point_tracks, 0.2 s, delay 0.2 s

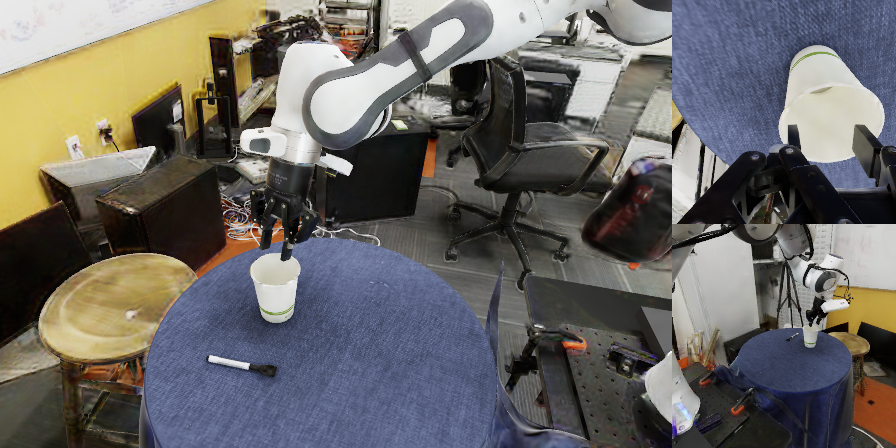R -107 44 778, -22 91 34, 81 36 -46, 45. Camera 631, 4 -81 -58
0: (288.0, 184.9, 0.738)
1: (262.1, 242.0, 0.793)
2: (289.8, 256.4, 0.764)

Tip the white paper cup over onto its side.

0: (289.6, 185.4, 0.737)
1: (264.0, 242.5, 0.793)
2: (291.4, 256.8, 0.764)
